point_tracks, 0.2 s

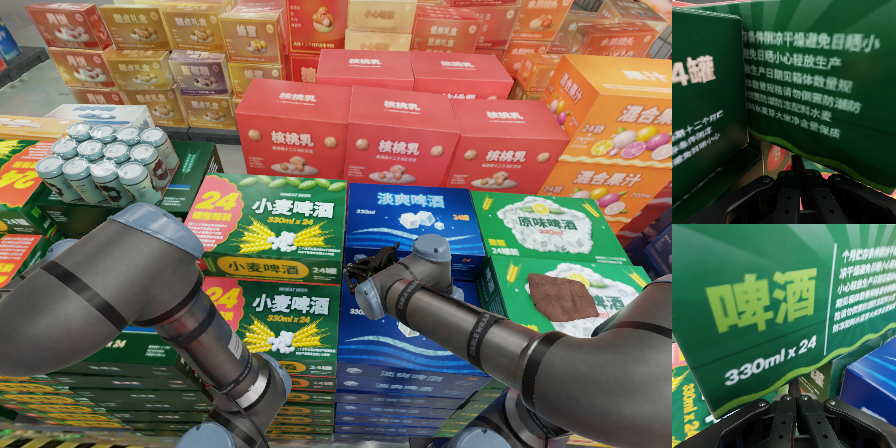R 16 119 927, -77 -18 62, 59 -59 56, 0. L -387 90 943, 82 -8 57, 47 66 -59, 1. Camera 1857, 2 -67 -74
0: (378.8, 279.6, 0.853)
1: (339.8, 269.7, 0.921)
2: (344.0, 264.9, 0.933)
10: (148.9, 262.7, 0.875)
11: (198.4, 258.9, 0.937)
12: (196.7, 253.7, 0.949)

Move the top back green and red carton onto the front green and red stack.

0: (377.8, 285.4, 0.840)
1: (338.1, 274.7, 0.907)
2: (342.3, 269.8, 0.918)
10: (147.0, 267.8, 0.862)
11: (197.4, 263.6, 0.924)
12: (195.6, 258.1, 0.937)
